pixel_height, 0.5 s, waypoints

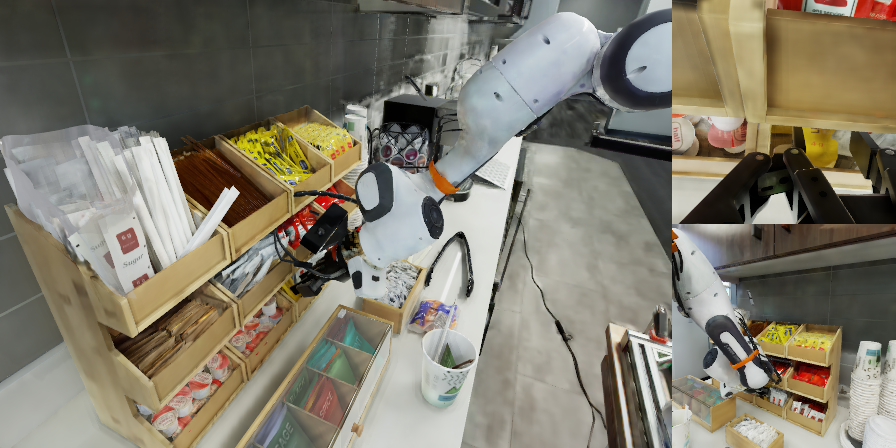R -63 503 645, -67 67 32, 39 -5 92, 39. Camera 571, 1 48 88, 100 -3 0

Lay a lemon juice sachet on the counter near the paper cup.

R294287053500500500500
